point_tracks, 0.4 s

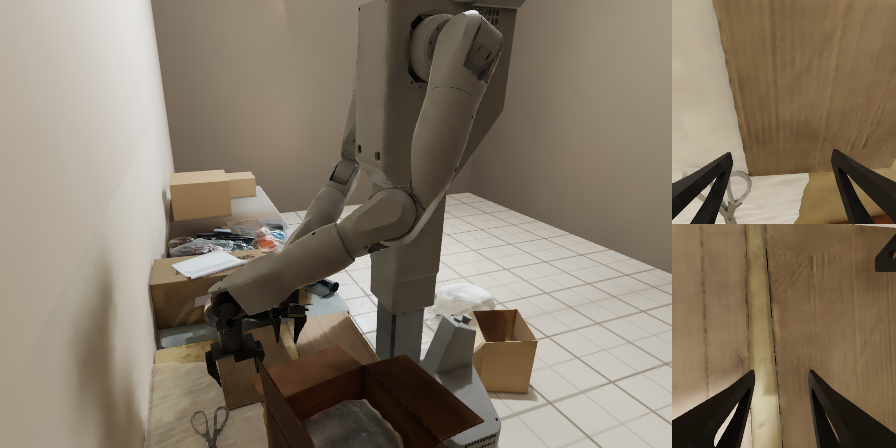R -141 328 1152, -6 99 -12, -94 -10 -33, 50. L -242 378 1007, 8 94 33, 92 -19 33, 89. Base. Camera 745, 0 -94 -34
0: (289.5, 296.3, 1.166)
1: (298.3, 339.0, 1.163)
2: (274.3, 338.9, 1.140)
10: (231.1, 334.7, 0.967)
11: (260.4, 369.0, 1.025)
12: (216.5, 382.7, 0.988)
base: (0.000, 0.000, 0.000)

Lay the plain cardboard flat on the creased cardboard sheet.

0: (289.5, 296.3, 1.166)
1: (298.5, 339.0, 1.164)
2: (274.2, 338.9, 1.140)
10: (227.1, 331.1, 0.985)
11: (256.5, 360.8, 1.054)
12: (213.6, 374.7, 1.021)
